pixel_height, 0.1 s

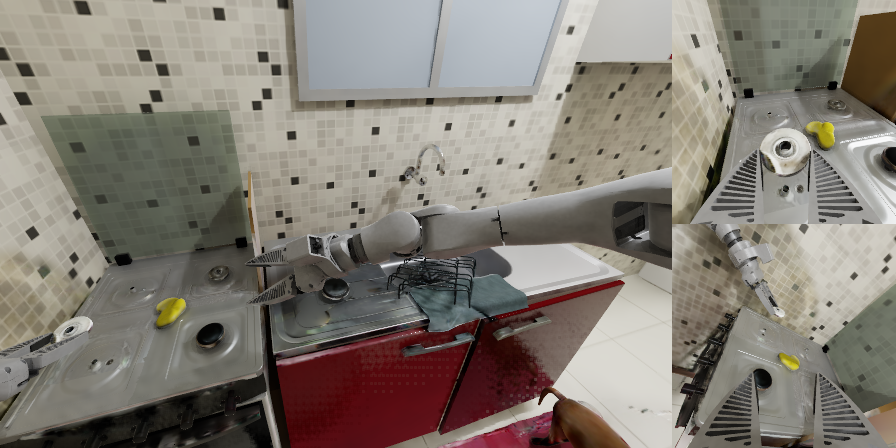R -179 406 449, -89 44 11, -17 -55 82, 76. L -572 494 374, -6 47 88, 100 1 7, 62. Base. Camera 616, 0 50 87, 100 0 0

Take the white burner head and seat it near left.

R253282210500500500502 L068343108497500499486 B500500500
